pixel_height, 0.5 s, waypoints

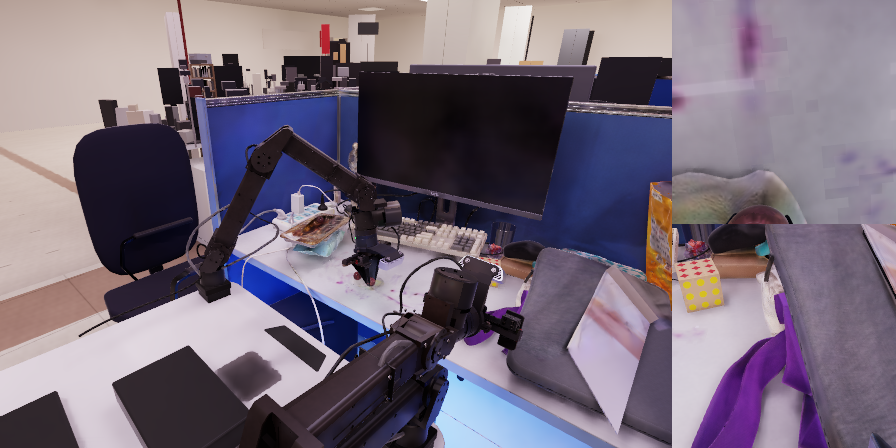R 275 416 586, 67 27 69, 72 0 -70, 88. L 90 532 869, 12 98 -16, -76 -2 -66, 18. Camera 554, 0 39 92, 100 0 0

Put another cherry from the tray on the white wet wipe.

R485307138500500500500 L370281020500500500498
